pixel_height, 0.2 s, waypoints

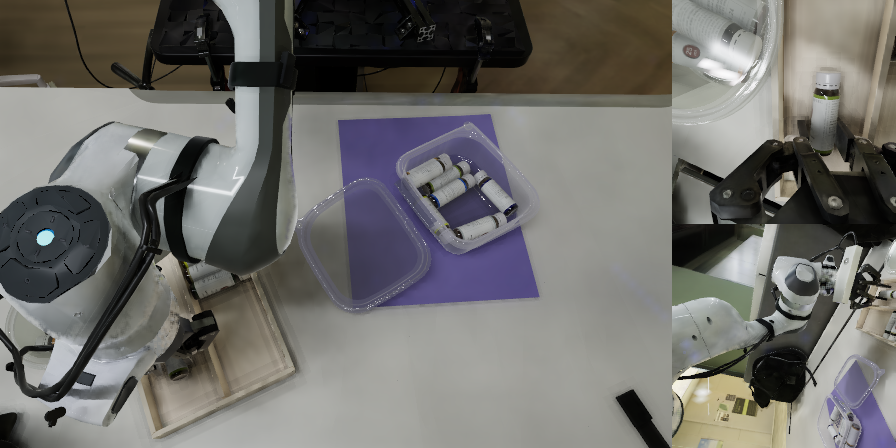R -200 594 119, -9 100 0, 90 8 43, 32. Camera 617, 1 89 46, 100 -1 0

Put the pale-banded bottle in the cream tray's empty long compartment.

R165350069501505500499
